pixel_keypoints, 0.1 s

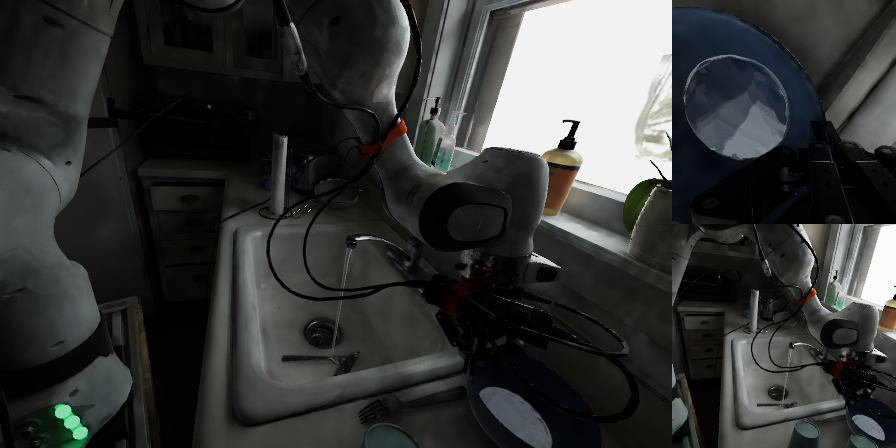R 222 234 464, -1 95 31, -77 -21 61, 5. Camera 441, 11 -90 -42

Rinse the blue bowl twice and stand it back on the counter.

R645623514640717519628709512
